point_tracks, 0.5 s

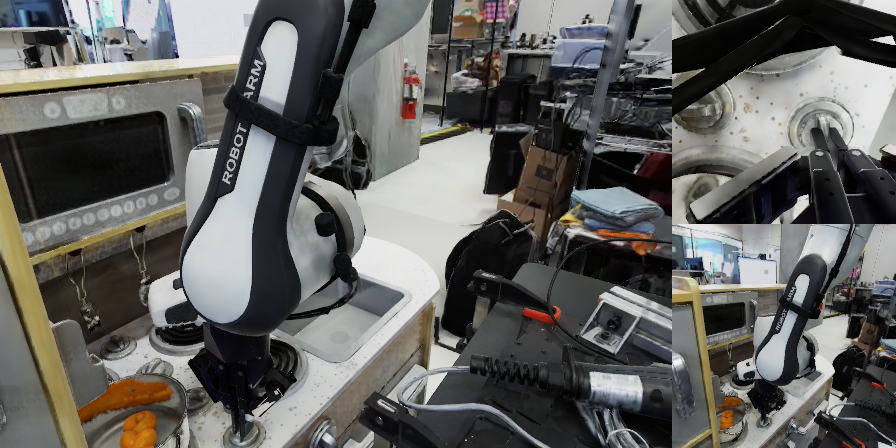R -113 242 555, -3 93 36, 92 16 -35, 8. Camera 471, 0 -92 -40
0: (238.5, 339.6, 0.512)
1: (233.3, 418.9, 0.560)
2: (253.0, 426.2, 0.550)

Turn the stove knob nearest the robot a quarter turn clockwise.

0: (238.4, 339.1, 0.511)
1: (240.2, 416.3, 0.563)
2: (245.9, 427.3, 0.547)
